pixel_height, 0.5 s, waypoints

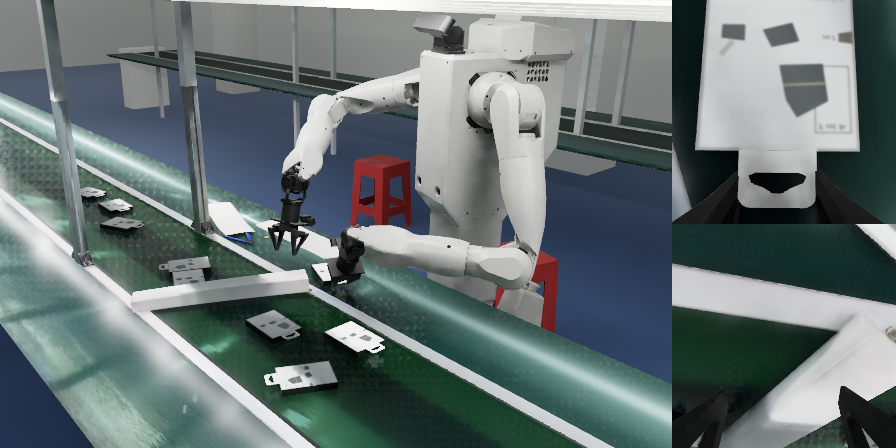R -156 778 1903, -14 97 -18, 78 -1 -62, 70. L 13 860 1838, -17 84 51, 95 0 31, 43. Camera 879, 0 34 94, 100 0 0

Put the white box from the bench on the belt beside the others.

R286249101500500500501 L341260091501499500497
